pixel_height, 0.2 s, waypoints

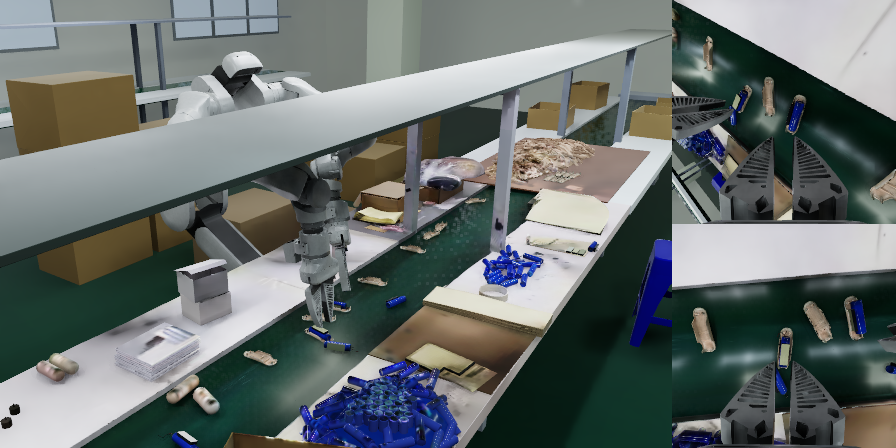R -33 768 1399, 10 99 -5, 63 -2 78, 26. L 27 756 1570, 17 87 -47, 11 46 88, 33. Camera 828, 0 34 94, 100 0 0

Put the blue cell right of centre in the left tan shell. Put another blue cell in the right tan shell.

R327321064492483488520 L363286064497477523518
